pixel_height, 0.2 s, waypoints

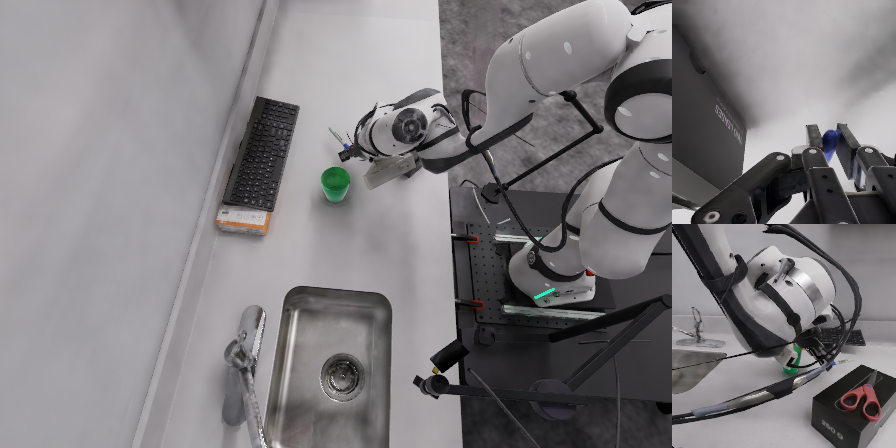R 48 822 642, -28 84 47, -86 0 -51, 14. Camera 1030, 0 89 45, 100 0 0

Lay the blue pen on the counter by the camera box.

R347156179504499502486
